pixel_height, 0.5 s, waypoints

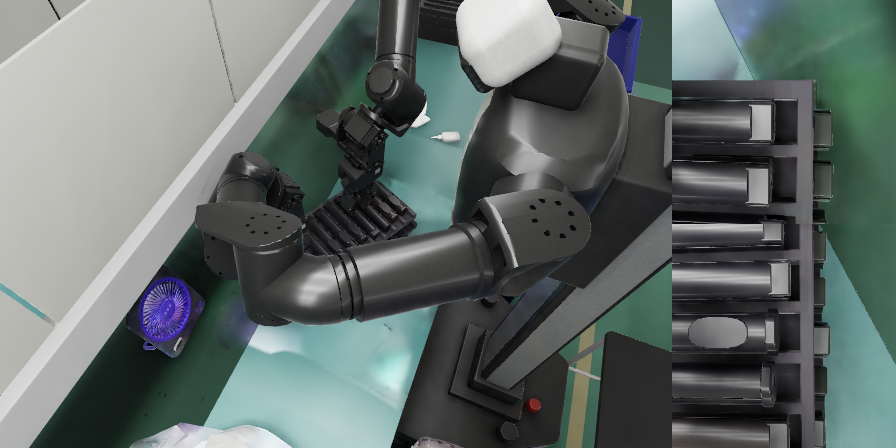R 46 852 619, 0 100 0, 78 0 63, 26. L -108 878 496, 0 100 0, 78 0 63, 35. Camera 1024, -1 83 56, 100 1 0

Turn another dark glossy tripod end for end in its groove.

R358209172500500500499 L292254169500500500493
